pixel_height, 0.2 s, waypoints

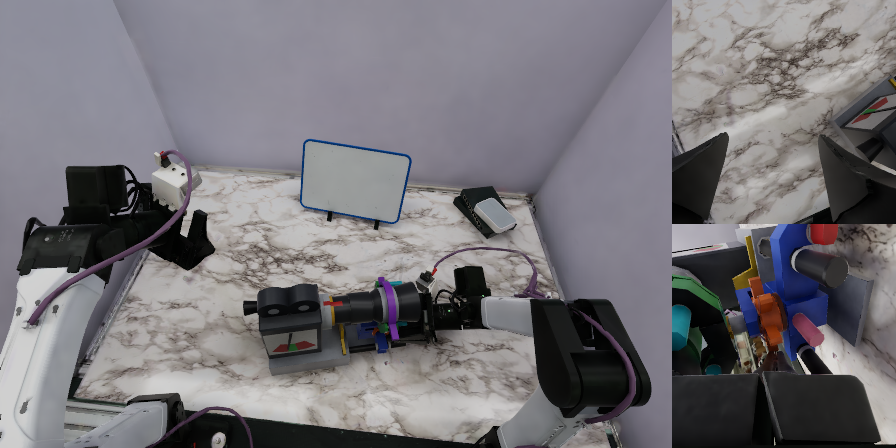R 151 737 295, -93 35 10, 34 94 -4, 0. L -250 524 390, 40 60 70, 87 1 -50, 82. Camera 810, 2 78 63, 100 -3 0

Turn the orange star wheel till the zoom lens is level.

R395333074499499501500 L194236286499500499499
